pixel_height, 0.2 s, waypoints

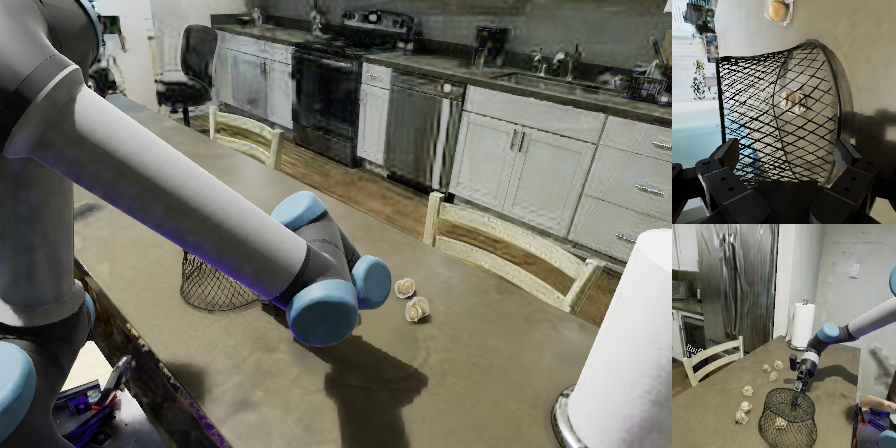R -130 500 693, -68 42 61, 31 91 -28, 85. Camera 562, 2 48 88, 100 -4 0

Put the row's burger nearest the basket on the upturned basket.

R261278065488500487501
